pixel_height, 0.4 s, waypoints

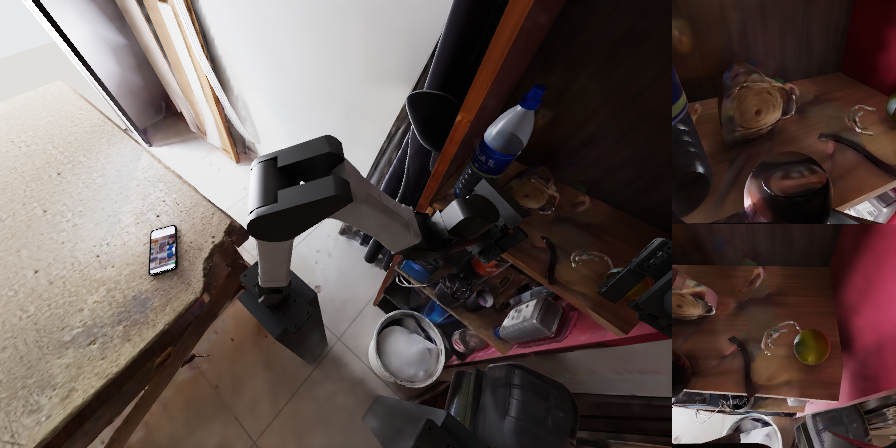R 454 400 106, 50 67 55, 75 -2 -66, 74. L 342 499 290, 88 26 39, 40 1 -92, 69. Camera 729, 0 85 53, 100 0 0

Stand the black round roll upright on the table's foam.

R631303329 L484231250500500500492
